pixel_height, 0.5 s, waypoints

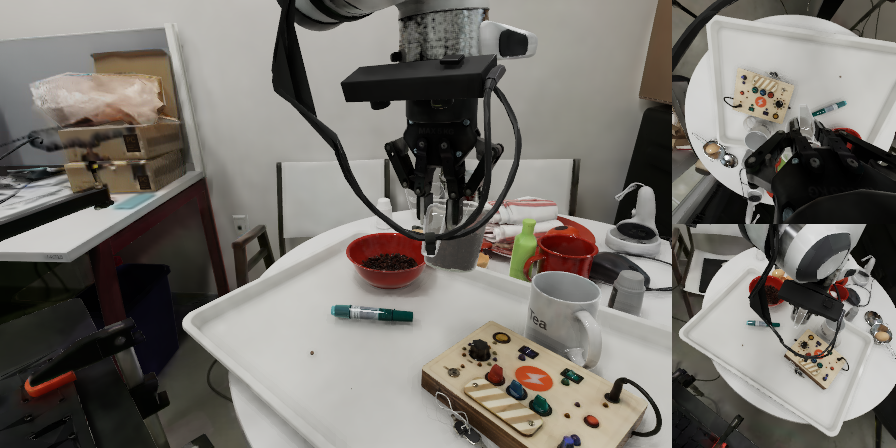R 111 184 436, 1 100 -3, -79 2 61, 27. Camera 403, -3 39 92, 100 7 0

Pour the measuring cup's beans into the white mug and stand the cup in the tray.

R501208229482448506473
